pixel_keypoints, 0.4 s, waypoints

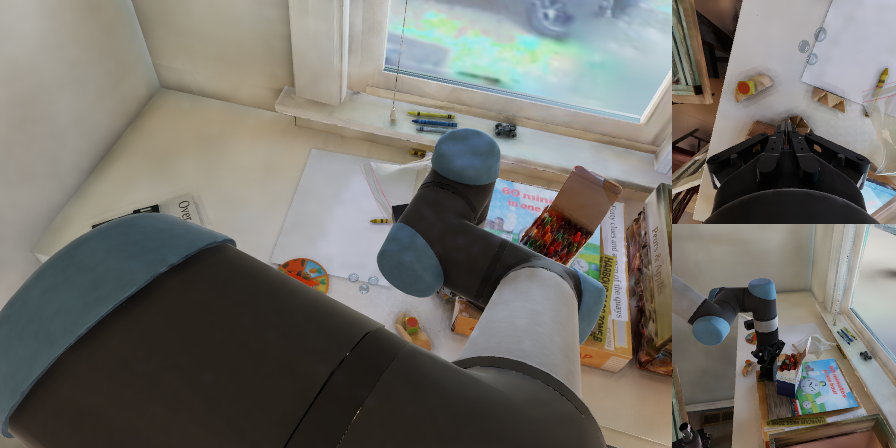R 172 91 829, 8 59 81, -12 -80 59, 3. Camera 770, 0 -60 -80

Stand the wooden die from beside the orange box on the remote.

R617524505610597505608582502
